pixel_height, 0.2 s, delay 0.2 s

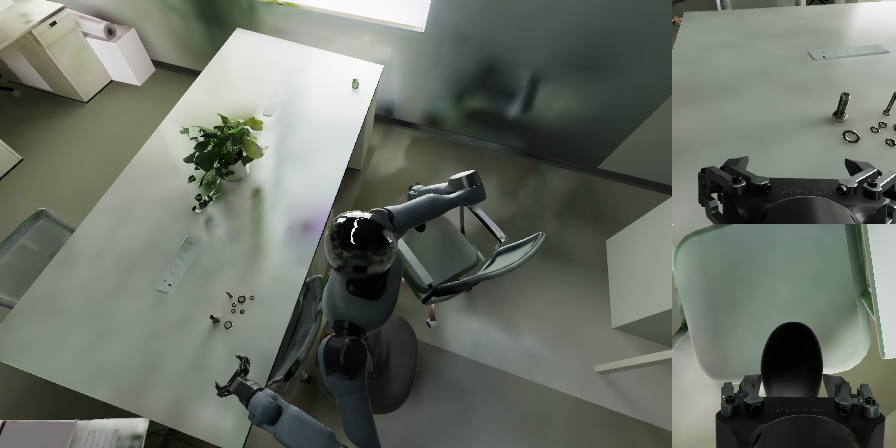R 436 1488 912, 20 97 14, -93 23 -29, 66. L -409 1315 167, -65 61 45, 55 -3 83, 103. Camera 1448, 0 86 52, 100 0 0

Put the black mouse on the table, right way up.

R408210031509519500460
